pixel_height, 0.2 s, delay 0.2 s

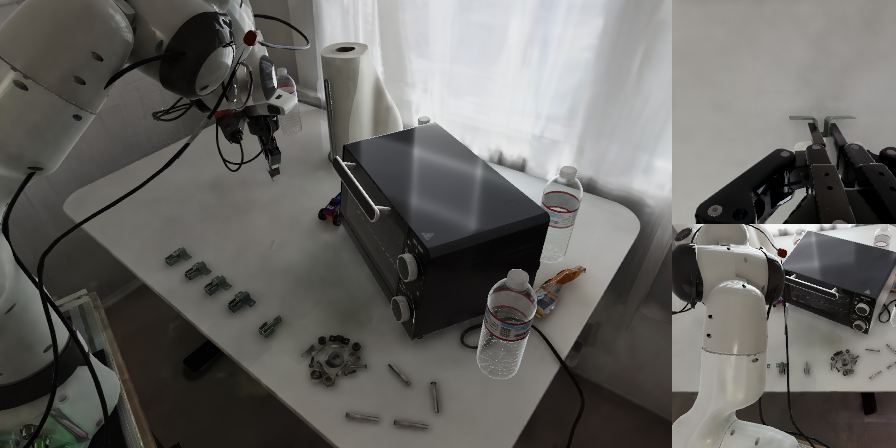R -212 612 1011, 2 100 1, -39 0 92, 11. Camera 647, -5 62 78, 100 9 0

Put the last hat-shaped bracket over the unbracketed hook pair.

R271170041518501456489
